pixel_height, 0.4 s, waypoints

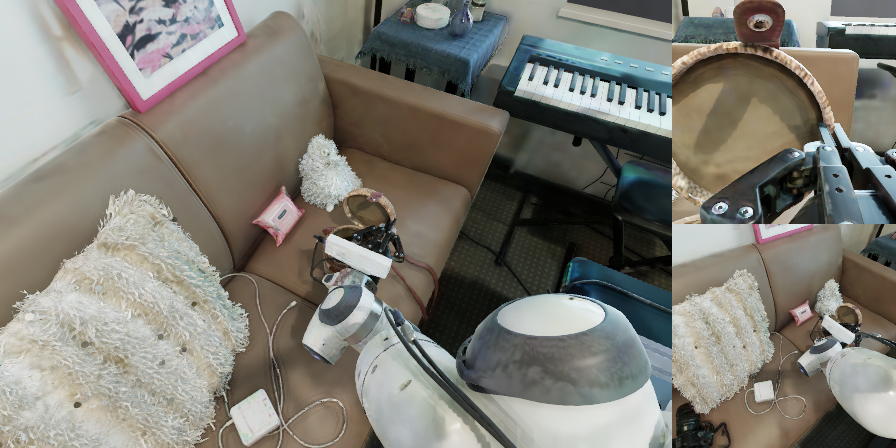R 129 687 512, 48 -1 88, 88 -2 -48, 6. Camera 862, 0 80 60, 100 0 0

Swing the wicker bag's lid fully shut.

R386225174525496487494
